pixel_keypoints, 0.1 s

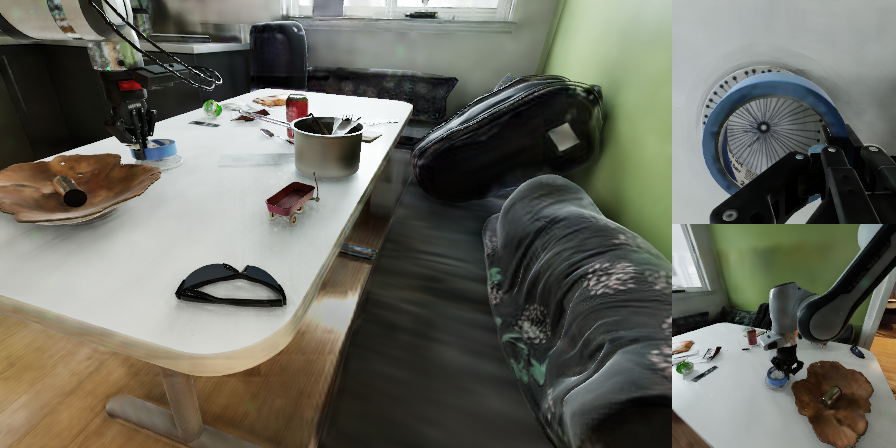R -425 -153 759, -2 88 48, -18 47 -87, 9. Camera 309, 4 -86 -50

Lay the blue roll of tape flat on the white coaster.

R297308508314392506308396517
